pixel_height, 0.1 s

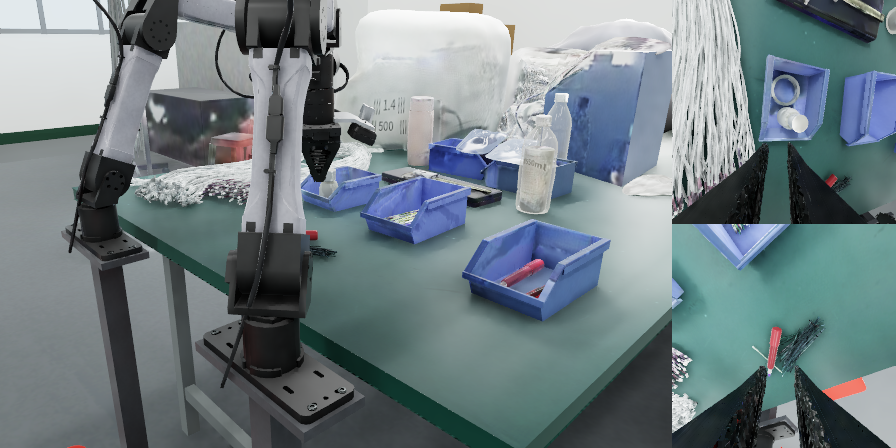R -30 220 893, 1 100 7, 16 7 -98, 28. L -64 200 1189, 43 90 2, 68 -31 -67, 21. Camera 357, 0 33 94, 100 0 0

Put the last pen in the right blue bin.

R306179124496512494501 L307132157500500500501
